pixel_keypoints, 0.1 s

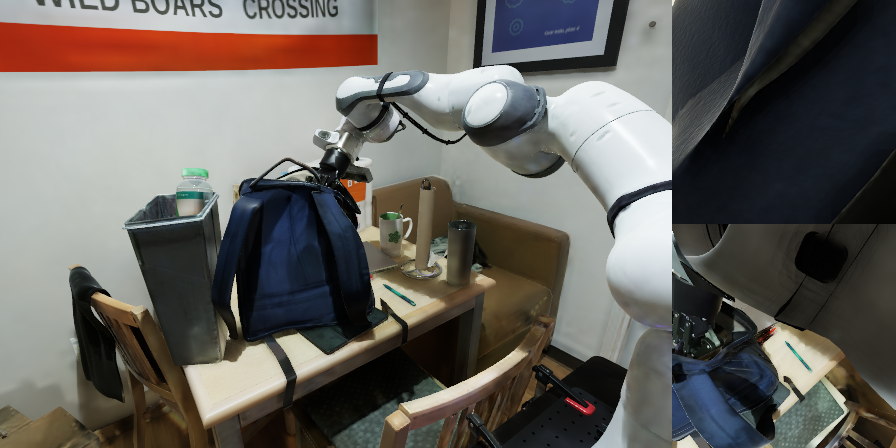R -66 -41 949, -45 87 -18, 69 21 -70, 17. Camera 588, -4 -94 -35

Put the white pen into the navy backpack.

R497418499472474496480477502
